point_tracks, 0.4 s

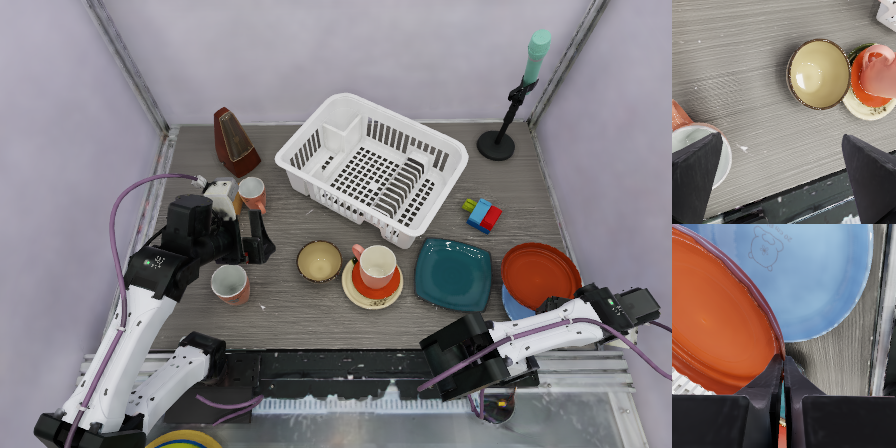R 443 189 870, 23 15 96, -18 98 -11, 2. L -173 42 832, 37 -23 90, 92 1 -38, 89. Camera 966, -2 -50 -87
0: (560.5, 316.8, 0.755)
1: (544.6, 307.6, 0.871)
2: (543.2, 318.1, 0.869)
10: (213.1, 263.5, 0.724)
11: (274.1, 245.3, 0.811)
12: (228.9, 243.8, 0.852)

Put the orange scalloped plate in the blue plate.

0: (563.9, 331.6, 0.782)
1: (554.6, 324.3, 0.894)
2: (552.1, 333.1, 0.893)
10: (213.1, 263.5, 0.724)
11: (274.1, 245.3, 0.811)
12: (228.9, 243.7, 0.852)
